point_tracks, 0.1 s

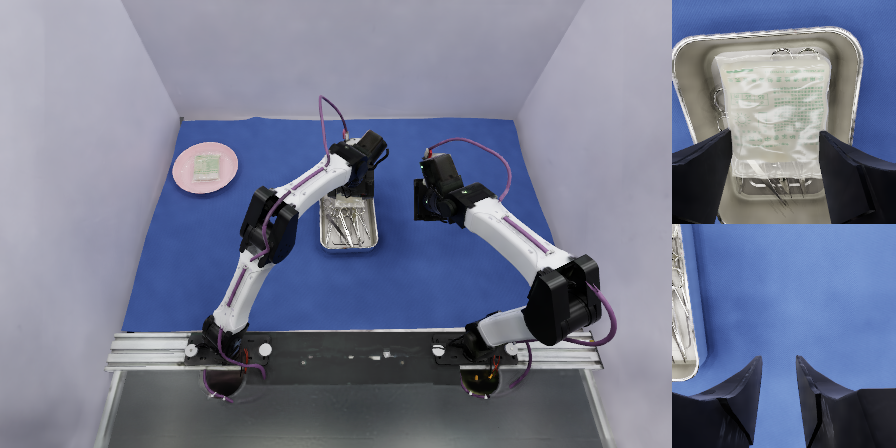R 229 -32 961, -4 -12 99, 100 -4 4, 33. L 37 -85 1059, -3 4 100, 100 3 2, 73. Camera 952, 2 -49 -87
0: (438.6, 216.3, 0.842)
1: (413.9, 211.9, 0.960)
2: (434.0, 211.1, 0.962)
10: (351.8, 189.0, 0.939)
11: (365.1, 195.0, 1.060)
12: (332.8, 193.9, 1.057)

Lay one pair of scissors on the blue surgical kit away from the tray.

0: (421.4, 208.1, 0.856)
1: (400.0, 207.0, 0.975)
2: (419.6, 206.7, 0.976)
10: (336.9, 178.1, 0.894)
11: (345.3, 184.3, 1.014)
12: (326.7, 184.0, 1.013)
